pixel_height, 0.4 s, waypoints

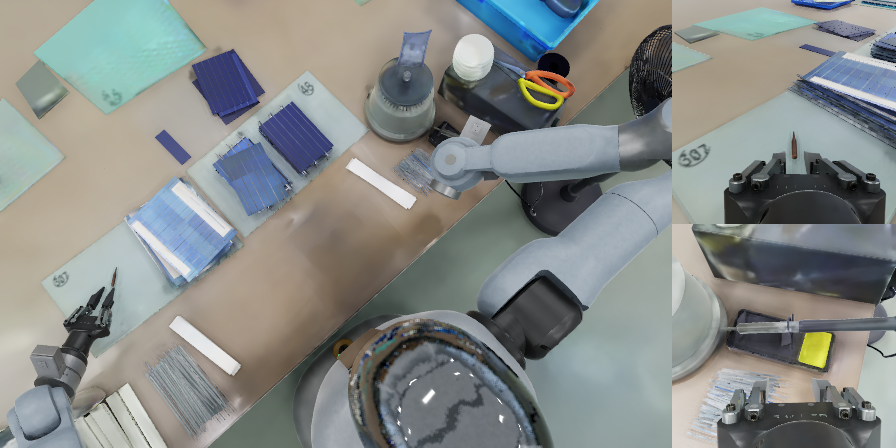R 275 1101 449, 21 91 36, 88 -1 -48, 46. L -516 1151 163, 8 55 83, 100 0 -9, 21. Camera 1176, 0 96 27, 100 0 0

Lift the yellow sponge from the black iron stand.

R462163066503521499501 L099296059501500500501
